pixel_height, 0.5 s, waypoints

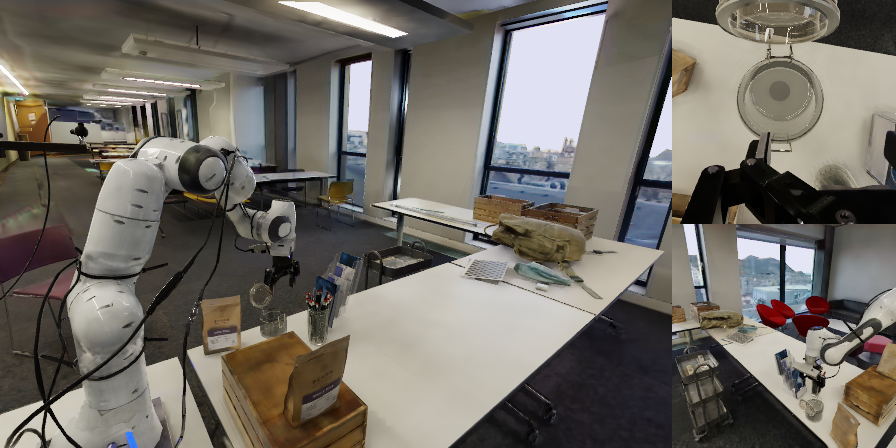R -183 555 1107, -3 100 1, 68 1 73, 87. Camera 717, 1 26 97, 100 -3 0

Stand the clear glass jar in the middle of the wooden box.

R283294144499502498501
